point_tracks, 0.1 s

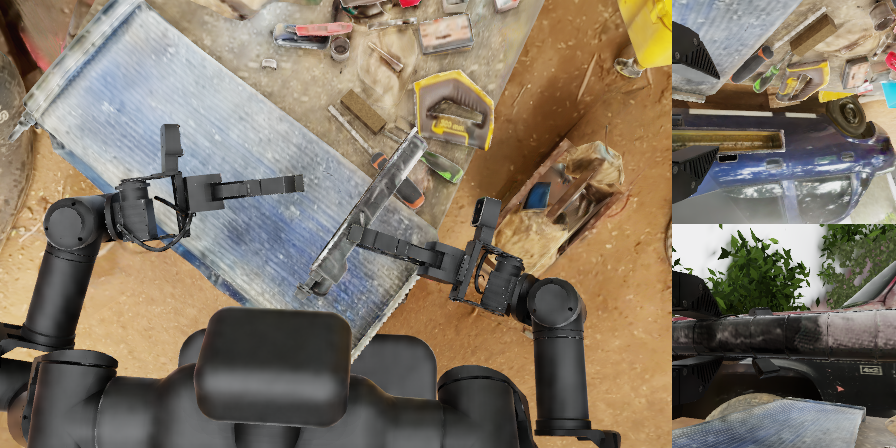R 27 17 1262, -95 -31 -11, -13 7 99, 38. L -67 -63 1273, 93 -11 34, 34 1 -94, 65. Camera 1429, 0 -17 -98
0: (424.7, 258.2, 1.275)
1: (356.3, 233.8, 1.234)
2: (350.7, 235.9, 1.291)
10: (219.4, 191.8, 1.233)
11: (301.9, 183.1, 1.233)
12: (286.3, 185.3, 1.313)

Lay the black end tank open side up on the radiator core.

0: (408.6, 240.6, 1.274)
1: (338.2, 217.2, 1.248)
2: (336.2, 218.0, 1.268)
10: (220.7, 182.3, 1.231)
11: (303.3, 176.2, 1.209)
12: (292.8, 181.5, 1.305)
